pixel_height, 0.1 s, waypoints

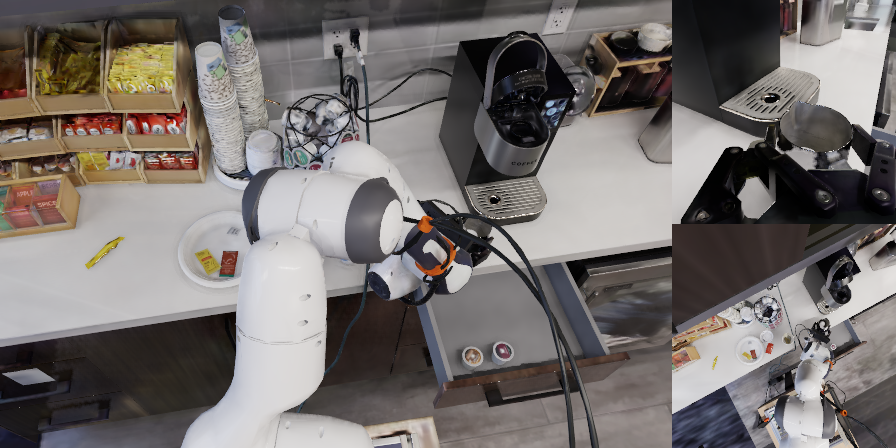R 337 1001 696, 75 28 60, 63 0 -78, 72. Camera 1078, -1 81 58, 100 1 0

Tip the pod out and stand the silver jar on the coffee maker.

R478229076500500500457
